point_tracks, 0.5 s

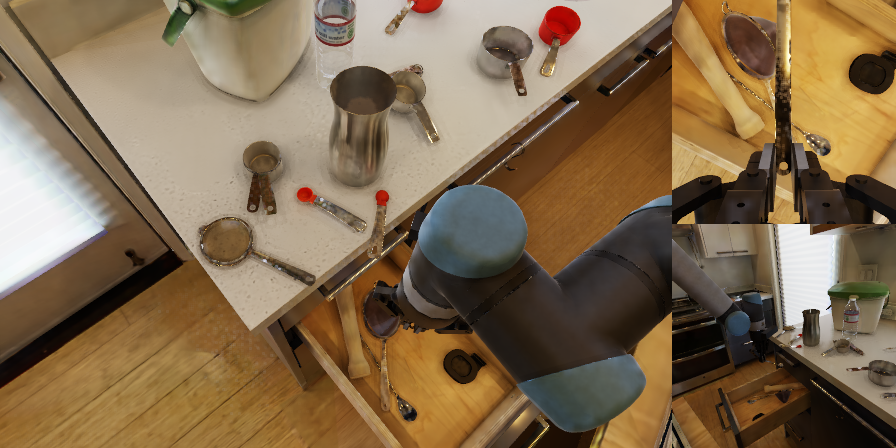R 108 134 592, 0 46 89, 94 31 -16, 9. Camera 552, 0 -46 -89
0: (431.6, 294.3, 0.485)
1: (404.0, 317.6, 0.594)
2: (424.5, 325.0, 0.590)

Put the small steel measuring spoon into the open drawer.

0: (429.3, 358.7, 0.637)
1: (410.2, 368.9, 0.745)
2: (421.4, 373.1, 0.742)
